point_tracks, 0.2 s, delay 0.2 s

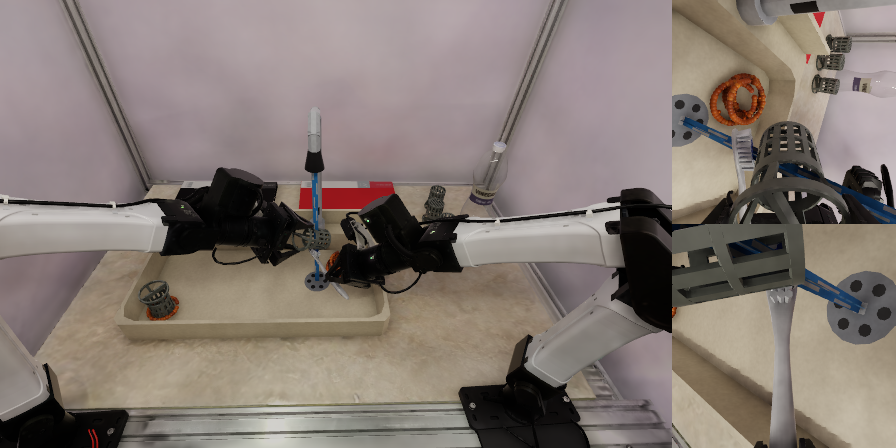R -4 106 656, -70 33 63, 71 25 66, 12. L -72 26 667, 67 11 73, 48 -82 -31, 56. Camera 638, 2 -75 -66
0: (380.5, 260.8, 0.581)
1: (328.1, 275.0, 0.645)
2: (339.4, 277.3, 0.667)
10: (250.7, 231.2, 0.579)
11: (309.4, 221.6, 0.655)
12: (293.1, 251.5, 0.679)

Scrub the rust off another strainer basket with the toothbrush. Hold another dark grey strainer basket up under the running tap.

0: (382.1, 258.8, 0.576)
1: (330.9, 273.0, 0.645)
2: (337.9, 274.7, 0.658)
10: (250.7, 231.1, 0.579)
11: (305.0, 229.6, 0.661)
12: (297.4, 243.6, 0.672)
